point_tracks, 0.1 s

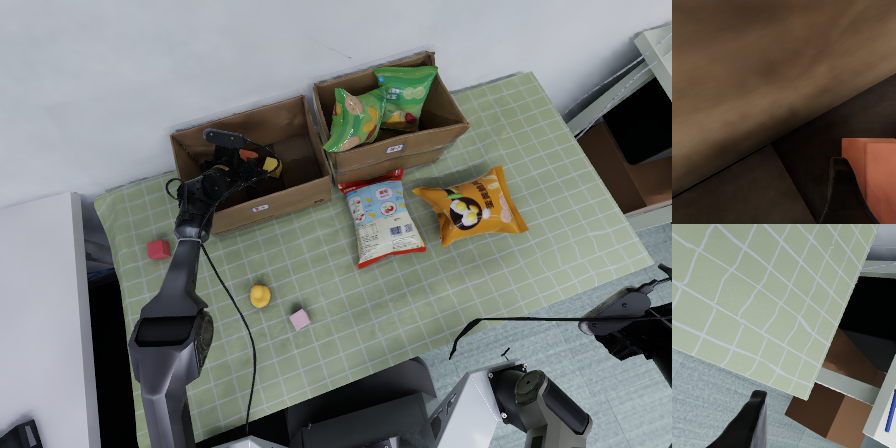R 468 109 497, 36 -39 85, 43 -74 -52, 100. L -217 -157 789, 15 -44 88, 98 20 -6, 33. Camera 763, 0 -26 -97
0: (679.0, 350.5, 0.395)
1: (603.3, 316.8, 0.528)
2: (674.2, 268.8, 0.466)
10: (226.4, 175.6, 0.683)
11: (258.7, 162.6, 0.787)
12: (238.0, 158.5, 0.790)

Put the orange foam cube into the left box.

0: (678.9, 350.7, 0.395)
1: (603.2, 317.0, 0.528)
2: (674.6, 268.8, 0.465)
10: (228.2, 175.9, 0.694)
11: (258.7, 162.6, 0.799)
12: (239.6, 158.9, 0.801)
